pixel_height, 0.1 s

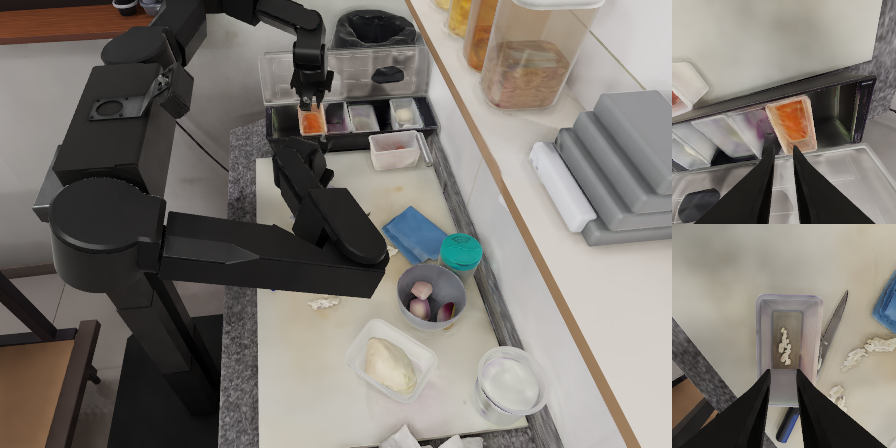R -54 795 754, 9 97 22, 90 1 -43, 26. L -57 742 1040, 2 98 17, -99 0 15, 18. Camera 922, 0 77 64, 100 0 0

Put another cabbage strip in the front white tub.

R314197127500501500499 L315104180500500500501
